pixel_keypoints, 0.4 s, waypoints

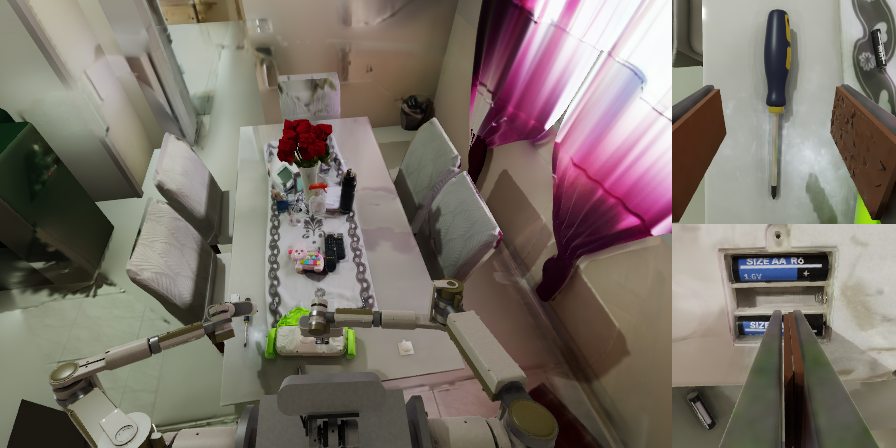R -49 435 1241, 0 64 77, 100 1 -1, 0. L -359 329 1252, -5 27 96, 99 -10 8, 52. Camera 1302, 0 -64 -77

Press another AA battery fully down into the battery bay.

R487650487477668489498669488 L398630501414629501397632501
